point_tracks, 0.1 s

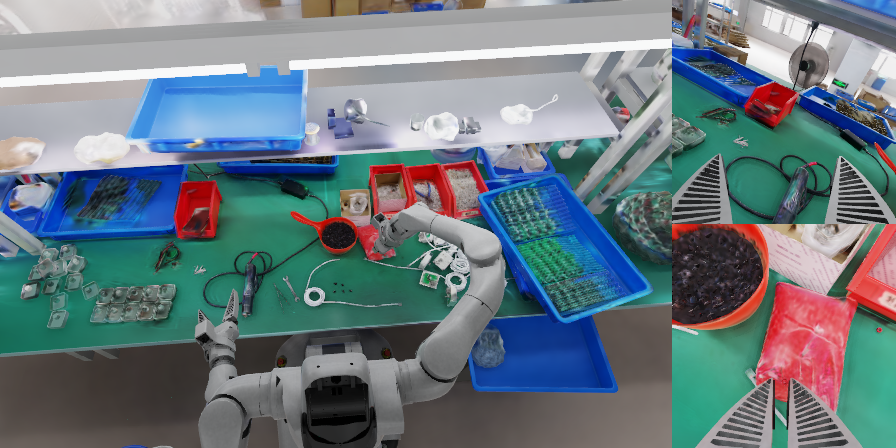R 168 102 1531, -15 30 94, 83 -48 29, 14. L -386 258 1242, -29 -55 79, 86 -52 -4, 119. Camera 1407, -2 -55 -84
0: (385.9, 241.5, 1.418)
1: (374.3, 251.4, 1.526)
2: (381.1, 247.1, 1.536)
10: (219.8, 330.9, 1.148)
11: (235.9, 292.0, 1.239)
12: (200.1, 313.5, 1.245)

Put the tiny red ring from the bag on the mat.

0: (386.2, 241.9, 1.420)
1: (374.5, 251.9, 1.527)
2: (381.4, 247.6, 1.538)
10: (219.8, 330.9, 1.148)
11: (236.0, 291.9, 1.239)
12: (200.1, 313.4, 1.245)
